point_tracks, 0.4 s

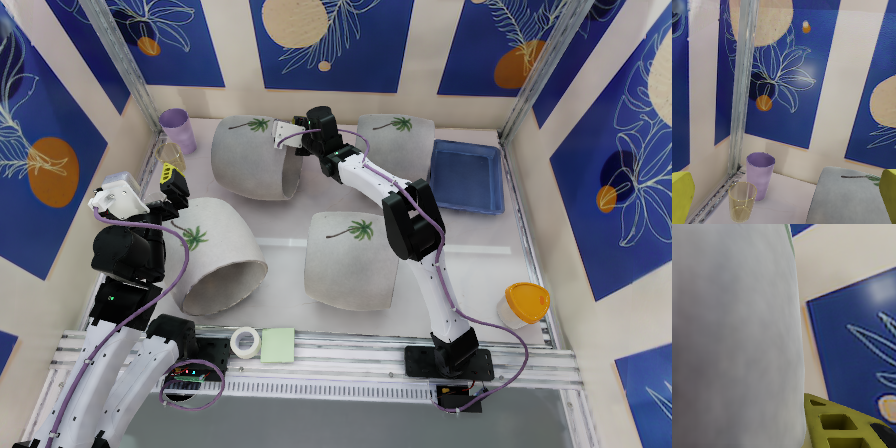R -111 -265 1014, -53 -51 68, 24 -86 -46, 11. L -362 -91 700, -22 -91 36, 97 -25 -4, 93. Camera 930, 1 -51 -86
0: (316.6, 142.1, 0.933)
1: (293.9, 131.6, 1.021)
2: (296.0, 120.5, 1.007)
10: (144.9, 233.9, 0.658)
11: (171.2, 167.5, 0.698)
12: (113.9, 182.8, 0.702)

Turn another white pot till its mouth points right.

0: (322.3, 136.8, 0.951)
1: (294.1, 126.2, 1.027)
2: (295.0, 118.9, 1.018)
